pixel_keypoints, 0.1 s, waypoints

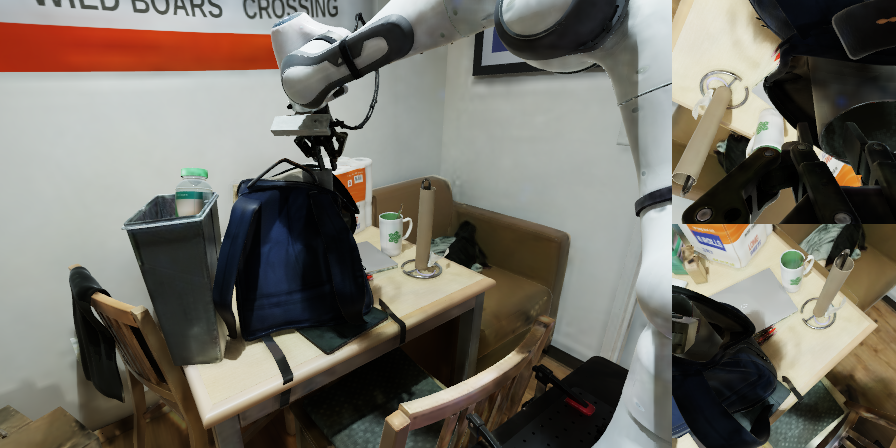R -21 -148 922, 21 73 65, -92 -7 38, 31. Camera 588, -4 -94 -35

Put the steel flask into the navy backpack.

R480352503500416503485416500
